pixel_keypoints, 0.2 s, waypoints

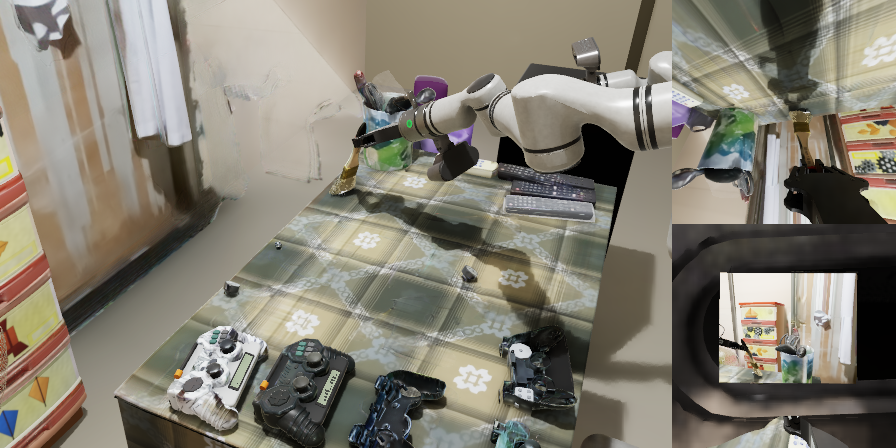R 337 -245 1336, -94 13 31, 20 -52 83, 66. L 52 -162 1209, -55 5 83, -76 37 -53, 19. Camera 634, 0 -85 -52

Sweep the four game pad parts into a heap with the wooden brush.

L575362472530385479537381471
